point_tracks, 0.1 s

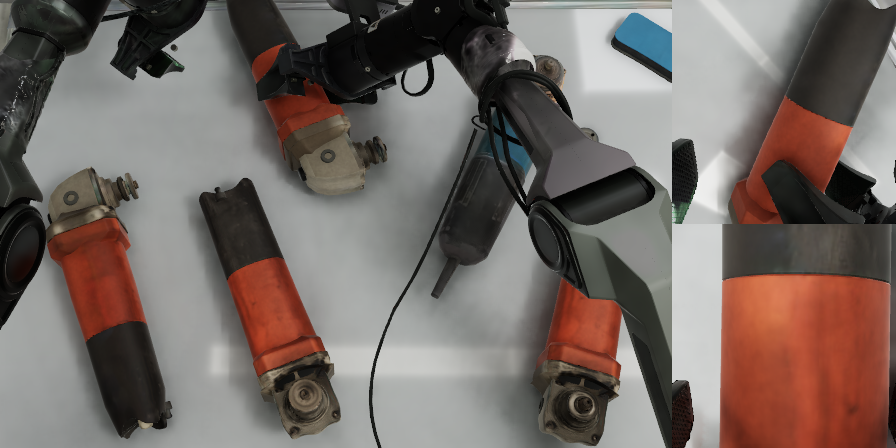R -45 -150 952, -70 23 67, 69 -1 72, 85. L -140 -203 850, 18 8 98, 61 -79 -4, 84. Camera 886, -1 -37 -93
0: (374.4, 53.3, 0.871)
1: (262.1, 86.9, 0.914)
2: (328.9, 96.1, 0.990)
10: (151.6, -18.8, 0.733)
11: (229.0, -16.9, 0.848)
12: (167.6, 65.5, 0.852)

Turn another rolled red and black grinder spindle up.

0: (374.8, 55.4, 0.874)
1: (265.4, 89.6, 0.920)
2: (328.3, 97.7, 0.991)
10: (151.9, -18.4, 0.733)
11: (229.7, -17.0, 0.848)
12: (167.5, 66.4, 0.853)
